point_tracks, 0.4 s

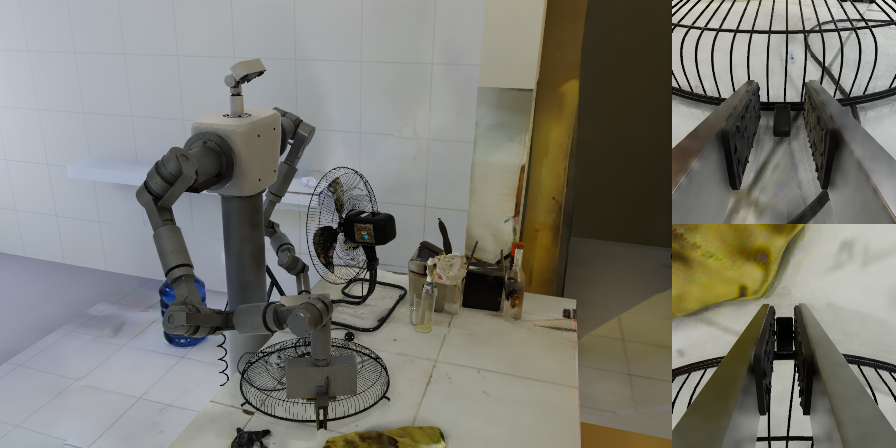R -35 482 1448, 0 94 34, -99 3 -10, 9. L -84 360 1871, 12 62 -77, -99 4 -12, 24. Camera 998, 0 -94 -34
0: (321.1, 380.9, 1.406)
1: (327.5, 422.5, 1.449)
2: (315.4, 423.4, 1.446)
10: (306.1, 310.8, 1.964)
11: (302.3, 339.3, 1.869)
12: (316.2, 338.4, 1.874)

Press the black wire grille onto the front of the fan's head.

0: (321.2, 380.9, 1.406)
1: (325.6, 422.7, 1.449)
2: (317.4, 423.2, 1.447)
10: (306.5, 311.6, 1.963)
11: (302.8, 340.2, 1.868)
12: (316.4, 339.3, 1.873)
